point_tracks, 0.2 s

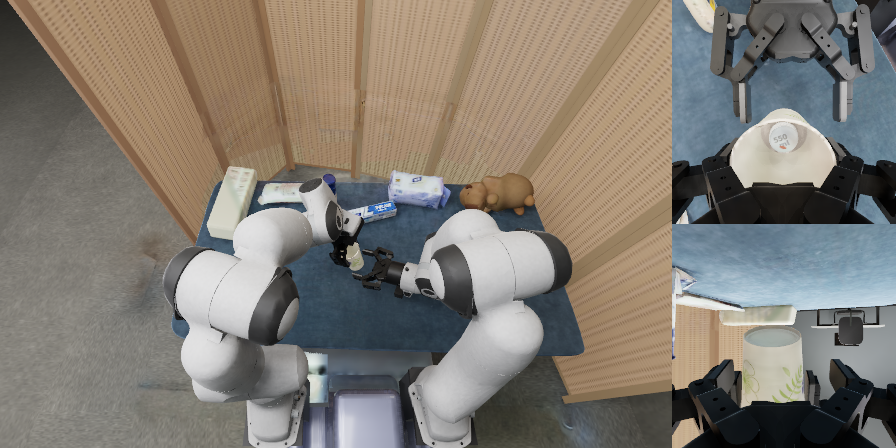R 78 132 1131, -88 -20 43, -41 77 -48, 85. L 50 102 1127, 36 63 69, -42 77 -48, 70. Camera 1174, -2 -54 -84
0: (393.6, 272.7, 1.079)
1: (365.2, 250.7, 1.156)
2: (353.4, 276.7, 1.106)
10: (338.2, 232.7, 1.045)
11: (345.6, 265.8, 1.106)
12: (356.4, 244.0, 1.149)

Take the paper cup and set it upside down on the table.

0: (387.6, 270.1, 1.099)
1: (360.3, 248.7, 1.177)
2: (348.3, 274.1, 1.127)
10: (338.1, 232.7, 1.045)
11: (345.5, 265.9, 1.106)
12: (356.4, 244.1, 1.149)
